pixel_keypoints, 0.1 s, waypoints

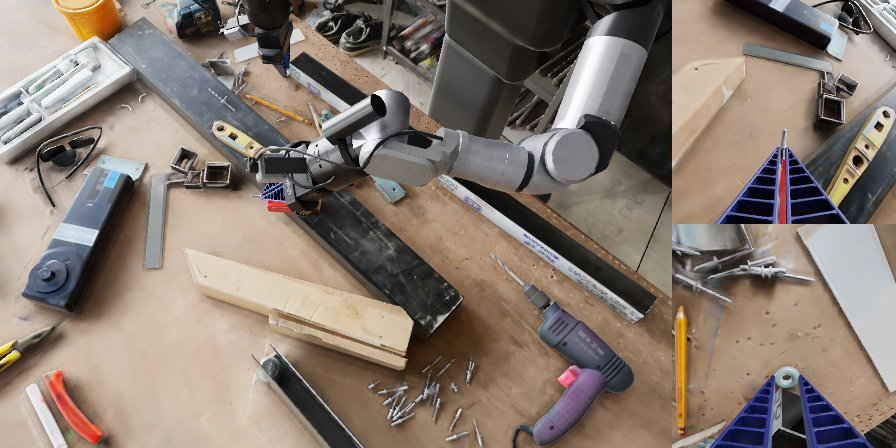R -116 -349 1242, 3 46 89, 18 -87 45, 25. L -126 -51 979, -74 27 61, -16 -96 23, 7. Camera 959, -1 -45 -89

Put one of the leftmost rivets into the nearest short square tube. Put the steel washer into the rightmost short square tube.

R443209500448276505450265495 L443385542395406532396422535
